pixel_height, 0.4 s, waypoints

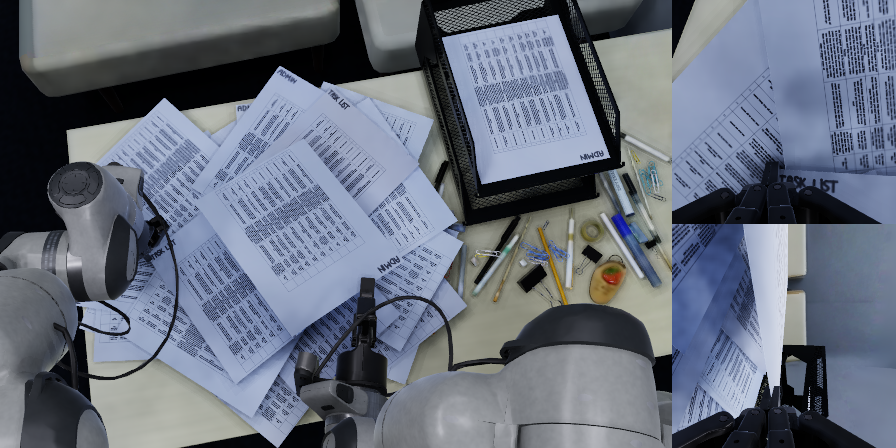R 48 1121 224, 8 21 97, 1 -98 21, 2. L -329 1229 302, 1 100 0, 78 0 62, 0. Camera 1261, 0 96 28, 100 0 0

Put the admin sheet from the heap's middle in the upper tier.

R369283180516501498498 L145254032500500500501
